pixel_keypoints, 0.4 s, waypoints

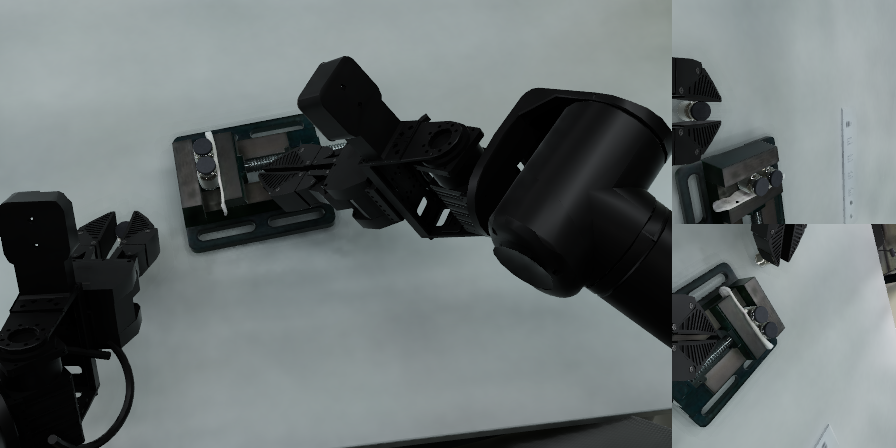R -58 -45 828, -65 -1 76, 46 -80 39, 5. L -206 5 812, -2 -41 91, 100 -3 1, 18. Camera 771, 0 -44 -90

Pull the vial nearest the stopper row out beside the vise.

R524433505441450507451427505 L260595500316507500264508500
